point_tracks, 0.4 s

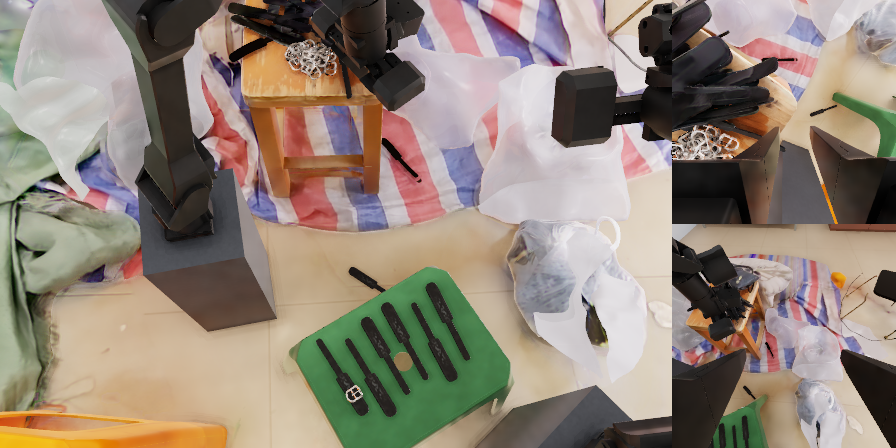R 273 -138 546, -8 -46 88, 99 -12 3, 86. L 49 -210 845, 11 34 93, 58 74 -34, 27. Camera 742, -2 -37 -93
0: (704.0, 115.9, 0.440)
1: (567.6, 85.9, 0.544)
2: (675.9, 73.0, 0.548)
10: (363.7, 28.2, 0.732)
11: (378.7, 92.2, 0.837)
12: (359.4, 71.3, 0.853)

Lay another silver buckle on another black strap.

0: (704.1, 115.7, 0.440)
1: (567.6, 85.9, 0.544)
2: (675.9, 73.0, 0.548)
10: (305.5, -19.2, 0.737)
11: (327.7, 47.6, 0.844)
12: (309.3, 27.2, 0.858)
